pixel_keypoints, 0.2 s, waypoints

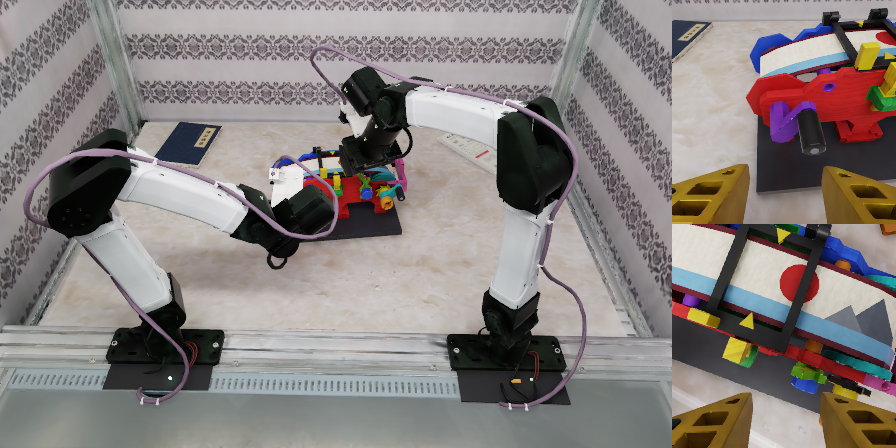R 49 -116 1069, -22 33 92, 89 -30 33, 34. L -93 -29 1032, -2 -31 95, 100 2 3, 36. Camera 820, 0 -73 -69

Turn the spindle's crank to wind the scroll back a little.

R542372500513419501535410499 L458509508472472505442475503
